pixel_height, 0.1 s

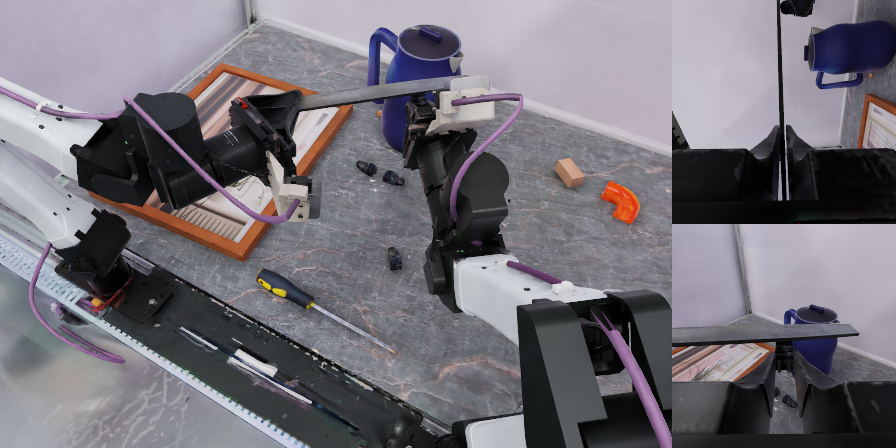R 111 439 546, -14 -28 95, 99 0 14, 19. L -50 412 519, 80 3 60, -5 100 2, 5. Camera 716, 0 78 62, 100 0 0

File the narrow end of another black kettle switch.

R414135228484498495481 L292079339499501495495
